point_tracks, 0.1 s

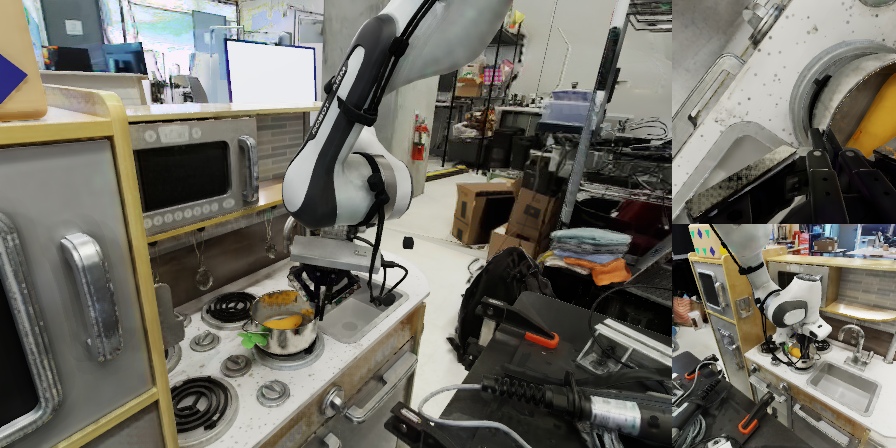R -32 164 696, -16 92 36, -99 -15 -5, 6. Camera 542, 4 -93 -36
0: (328.5, 254.8, 0.653)
1: (325.8, 313.9, 0.696)
2: (311.8, 311.9, 0.695)

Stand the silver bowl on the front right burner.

0: (329.5, 254.6, 0.651)
1: (332.7, 314.6, 0.695)
2: (306.6, 311.0, 0.692)
